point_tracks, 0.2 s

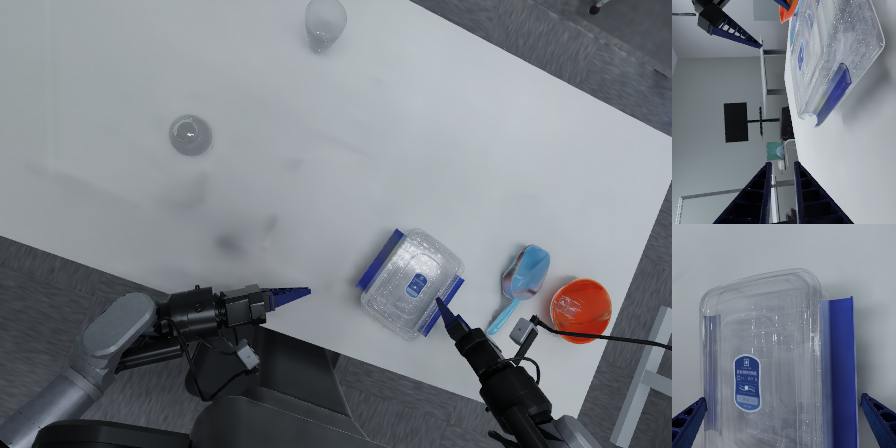R 232 174 782, -27 -64 71, 58 48 66, 103. L -58 126 714, 95 -10 29, -29 1 96, 17. Camera 852, 16 3 -99
0: (483.1, 363.5, 0.696)
1: (438.4, 299.3, 0.741)
2: (461.8, 319.7, 0.822)
10: (238.3, 302.7, 0.680)
11: (302.7, 290.6, 0.732)
12: (307.0, 293.9, 0.697)

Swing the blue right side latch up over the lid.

0: (479.7, 361.5, 0.705)
1: (435.7, 298.1, 0.750)
2: (458.9, 318.5, 0.831)
10: (238.3, 302.7, 0.680)
11: (302.7, 290.6, 0.732)
12: (306.9, 293.8, 0.697)
